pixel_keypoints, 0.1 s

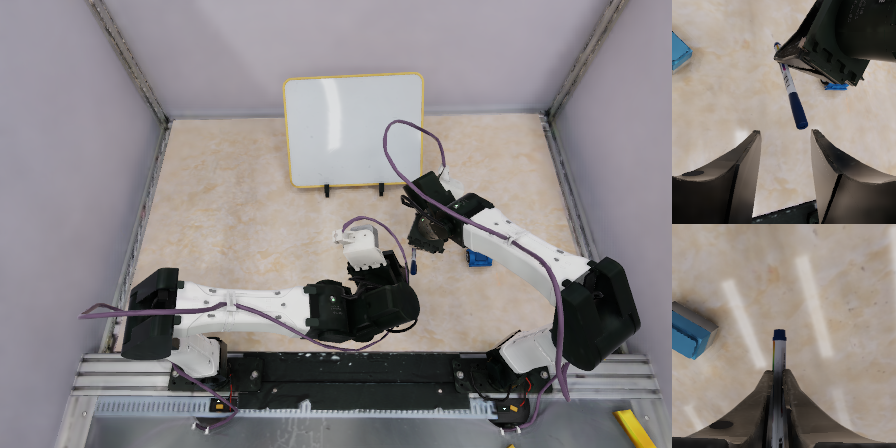R 182 41 950, -2 5 100, 93 37 0, 9. L 115 93 824, 35 -53 77, 84 -18 -51, 35. Camera 960, -4 -49 -87

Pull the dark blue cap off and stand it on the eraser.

R586524498574524498583529497 L541642499563573507541580499
